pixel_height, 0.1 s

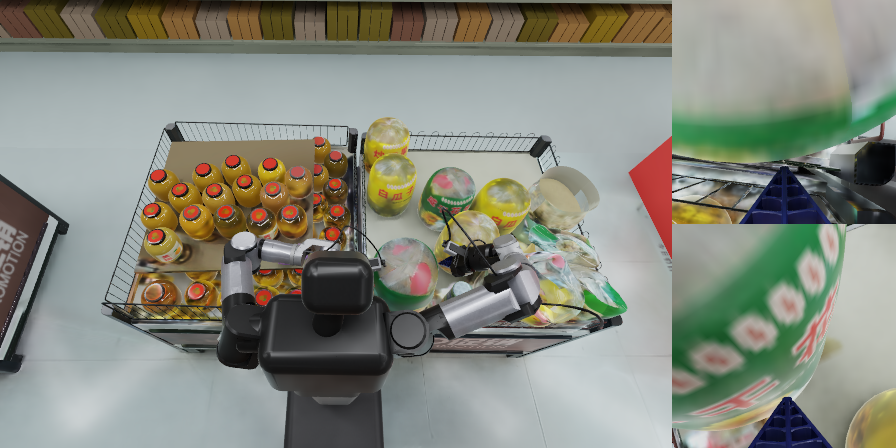R 405 1229 516, -57 78 24, 39 0 92, 0. L 127 1232 444, 58 81 6, 12 -1 -99, 0. Camera 1480, 0 87 49, 100 0 0

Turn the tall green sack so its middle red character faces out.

R440262250500500500500 L369282246501499501500
